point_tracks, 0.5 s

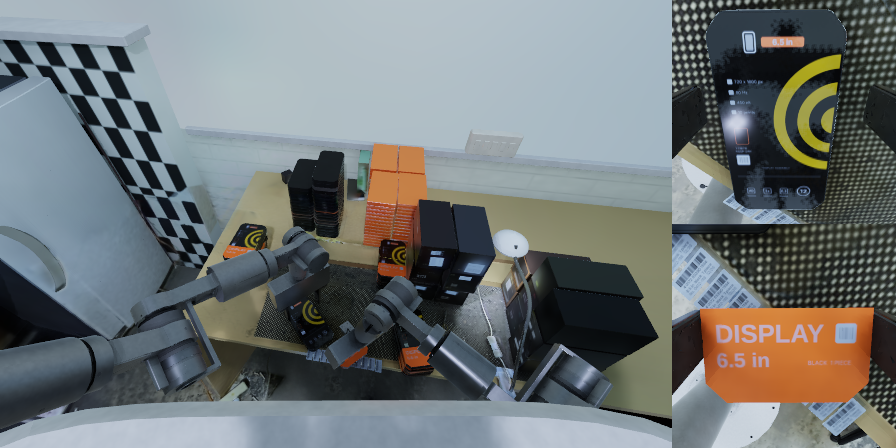R 38 344 878, -14 52 84, 82 -42 39, 87. L -99 250 961, -1 69 72, 82 -41 40, 94. Base. Camera 911, 0 -69 -73
0: (358.3, 339.7, 0.777)
1: (333.7, 360.6, 0.857)
2: (364.9, 338.3, 0.899)
10: (300.3, 285.4, 0.874)
11: (319.0, 297.8, 0.984)
12: (286.3, 317.3, 0.938)
base: (0.000, 0.000, 0.000)

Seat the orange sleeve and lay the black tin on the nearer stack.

0: (358.3, 339.7, 0.777)
1: (334.1, 360.3, 0.858)
2: (364.6, 338.5, 0.899)
10: (298.6, 288.0, 0.882)
11: (317.7, 299.6, 0.993)
12: (285.4, 319.3, 0.948)
